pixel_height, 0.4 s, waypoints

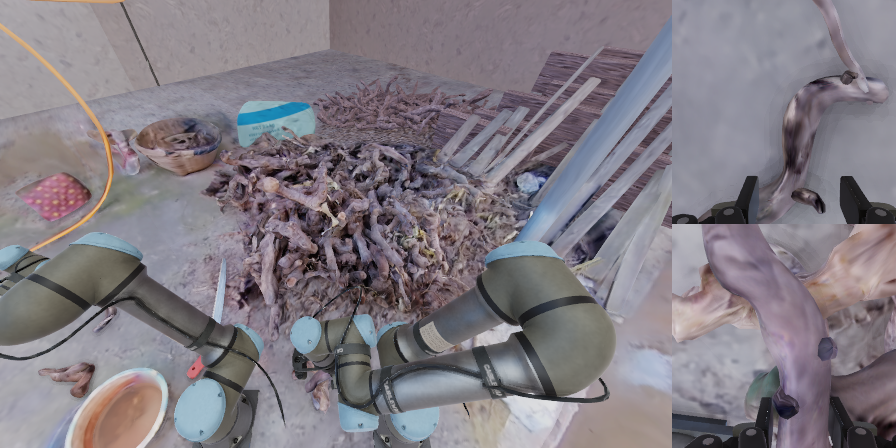R 16 898 236, 26 96 1, -14 3 99, 39. L -940 909 484, 9 99 6, -54 10 -83, 56. Camera 1073, 0 71 70, 100 0 0

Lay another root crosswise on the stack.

R337356289500500507511 L094299165500500500499
